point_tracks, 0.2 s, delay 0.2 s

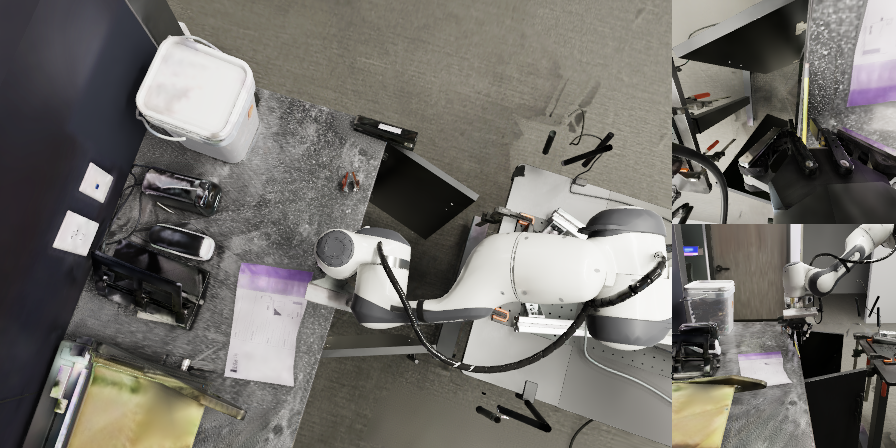R 27 109 1207, 9 20 98, -96 -23 13, 31. Camera 1235, 0 -18 -98
0: (343.8, 262.2, 1.090)
1: (357.2, 271.0, 1.203)
2: (337.2, 266.0, 1.210)

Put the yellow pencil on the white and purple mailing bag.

0: (341.7, 262.5, 1.105)
1: (354.8, 270.6, 1.219)
2: (334.8, 265.8, 1.225)
